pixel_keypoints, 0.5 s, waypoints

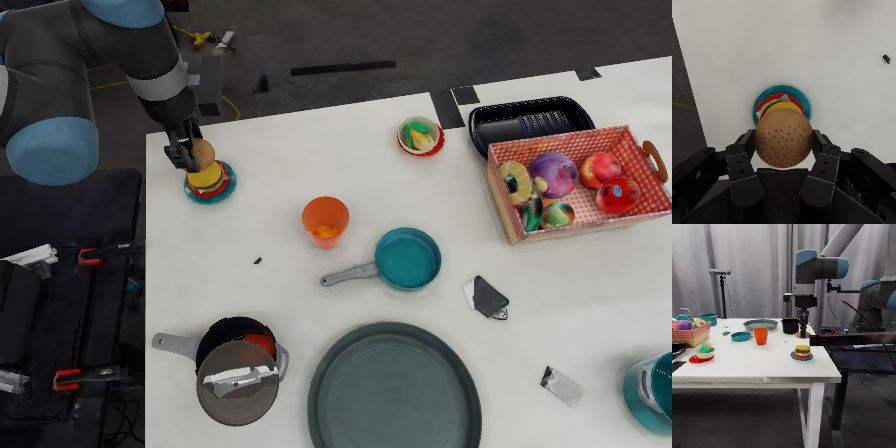R -242 -125 731, -1 46 89, 7 89 -46, 57. Camera 708, 0 -45 -89

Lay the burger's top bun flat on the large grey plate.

R331296440357365438356392462
